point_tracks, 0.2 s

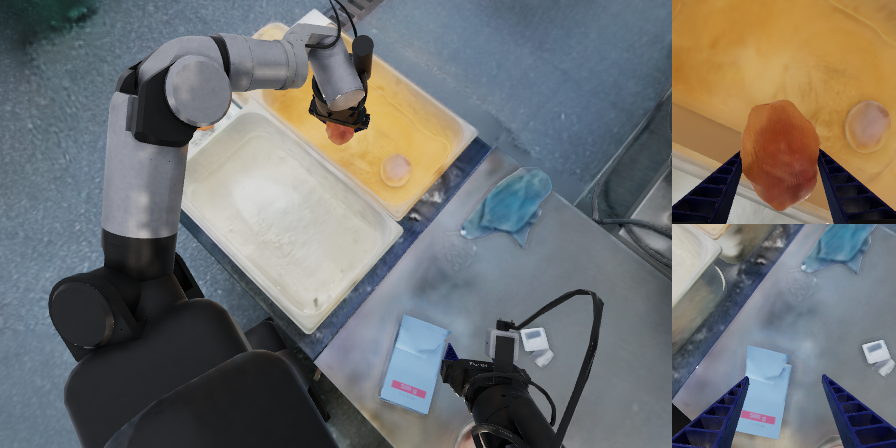R 254 236 675, 6 -28 96, 99 11 -3, 75. L 13 -242 880, 8 3 100, 96 28 -8, 71. Camera 958, 0 -28 -96
0: (493.7, 396.7, 0.560)
1: (445.5, 346.3, 0.677)
2: (496.2, 352.2, 0.673)
10: (337.7, 108.3, 0.760)
11: (359.2, 130.1, 0.876)
12: (323.6, 120.6, 0.884)

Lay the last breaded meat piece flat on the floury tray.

0: (493.8, 396.8, 0.560)
1: (445.6, 346.3, 0.676)
2: (496.4, 352.2, 0.673)
10: (308.3, 105.7, 0.754)
11: (331.9, 126.1, 0.872)
12: (296.5, 120.4, 0.876)
